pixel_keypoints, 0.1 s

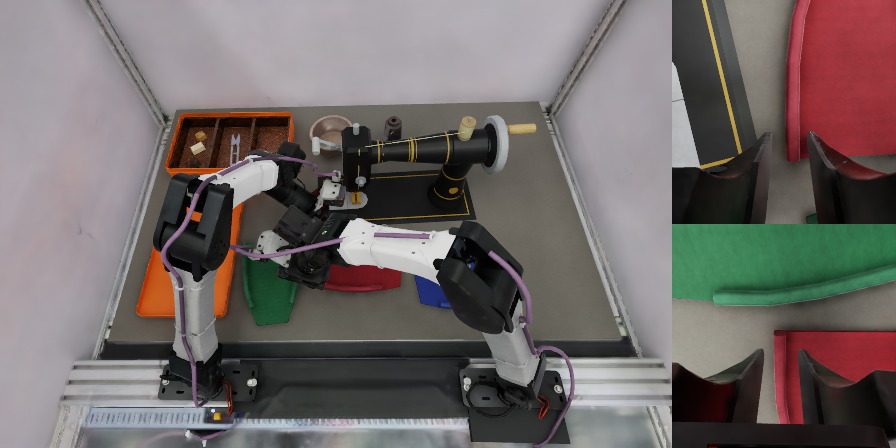R -55 121 868, -36 38 85, 18 -87 46, 29. L -20 16 940, 76 50 42, -17 77 -61, 29. Camera 858, -4 -49 -87

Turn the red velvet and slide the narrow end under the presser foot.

R496564524477601523481574520 L451478505489526507492506503
